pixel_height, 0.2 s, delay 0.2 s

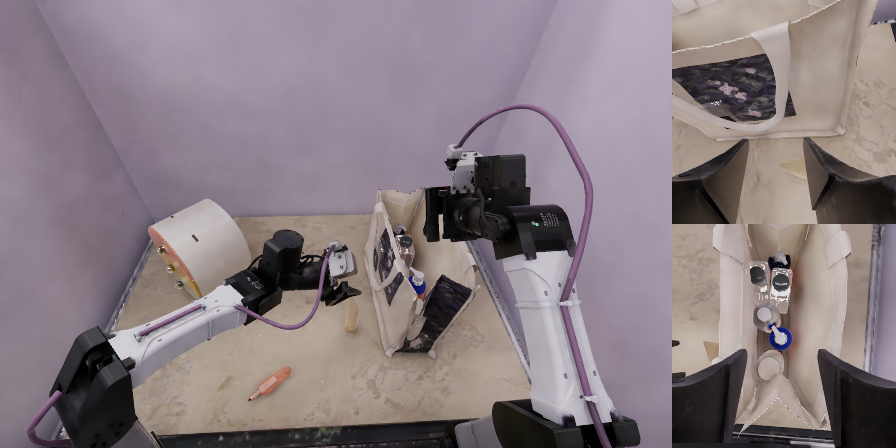R 230 460 447, -10 61 78, 99 -1 13, 67. L 54 589 402, 94 26 23, 16 26 -95, 52. Camera 839, 1 71 70, 100 -2 0

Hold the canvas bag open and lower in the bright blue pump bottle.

R443228375498500500501 L354282241498500503501
